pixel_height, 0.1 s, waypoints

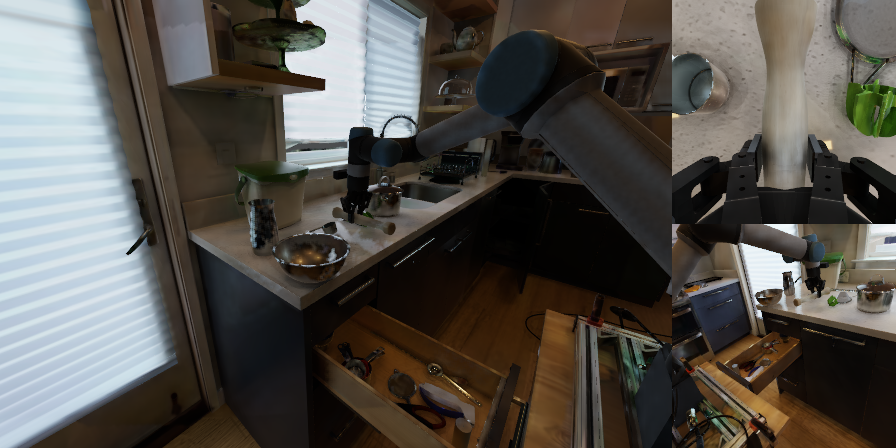R 72 301 918, -2 100 9, 77 -4 64, 33. Camera 367, 0 34 94, 100 -1 0

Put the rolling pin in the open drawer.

R373223074498494492467
